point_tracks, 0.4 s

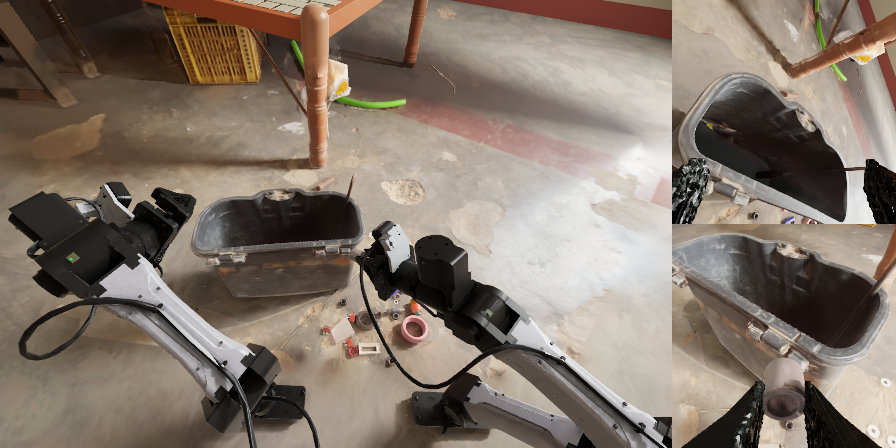R 60 69 611, -65 -26 72, 71 -52 46, 26. L -294 -11 547, 12 -37 92, 64 -68 -36, 94. Camera 850, 1 -62 -78
0: (413.3, 280.0, 0.525)
1: (357.3, 263.8, 0.600)
2: (372.1, 251.1, 0.622)
10: (128.1, 246.5, 0.436)
11: (192.0, 195.9, 0.526)
12: (164.4, 238.2, 0.567)

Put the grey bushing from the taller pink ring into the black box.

0: (359.9, 230.5, 0.539)
1: (310.7, 213.2, 0.605)
2: (322.9, 204.2, 0.621)
10: (128.0, 246.6, 0.436)
11: (192.0, 195.9, 0.526)
12: (164.4, 238.2, 0.567)
